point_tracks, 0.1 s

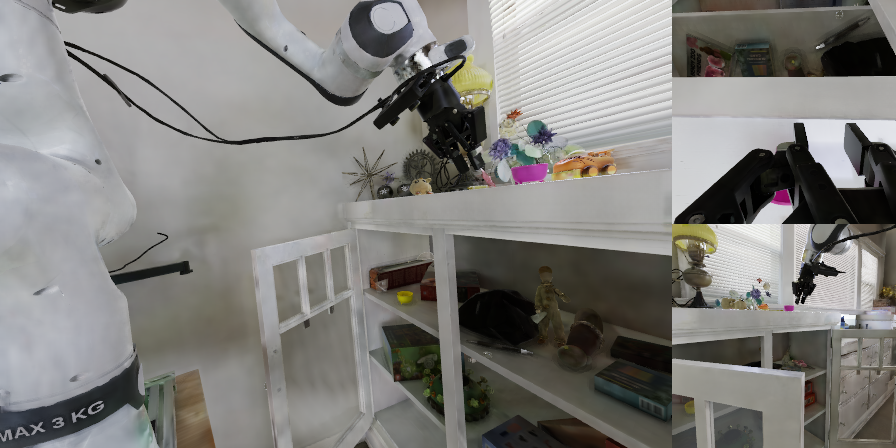R 254 -112 515, 52 85 12, -30 5 95, 34. Camera -7, -9 -99 -7
0: (440.1, 108.2, 0.500)
1: (481.3, 161.3, 0.489)
2: (459.4, 168.5, 0.540)

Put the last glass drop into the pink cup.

0: (426.1, 129.5, 0.500)
1: (469.4, 181.7, 0.487)
2: (446.1, 188.6, 0.541)
